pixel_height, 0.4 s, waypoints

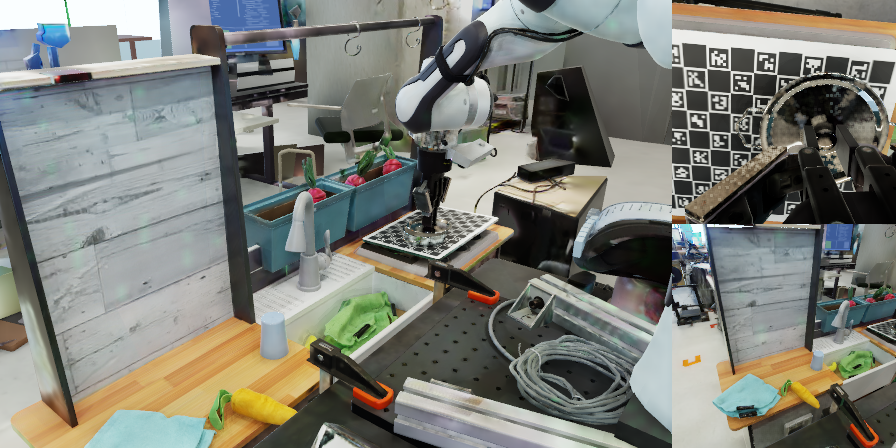R 207 455 1131, -1 100 0, -55 -1 -84, 17. Camera 554, 0 38 92, 100 0 0

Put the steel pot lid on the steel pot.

R426223087501499501483
